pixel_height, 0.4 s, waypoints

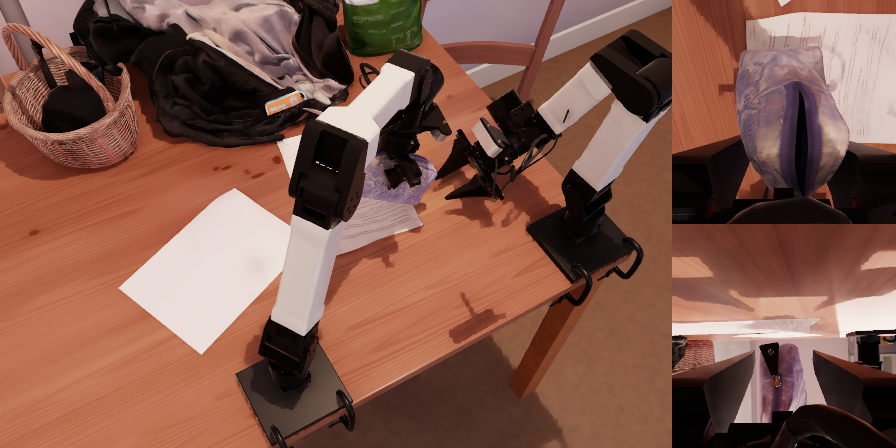R 209 1102 833, -83 46 -32, 34 -3 -94, 50. L 86 1010 787, -11 99 -3, -34 -1 94, 52. Camera 1146, 0 83 56, 100 0 0

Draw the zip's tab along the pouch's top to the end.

R445185042502501500499 L385177135498500499459
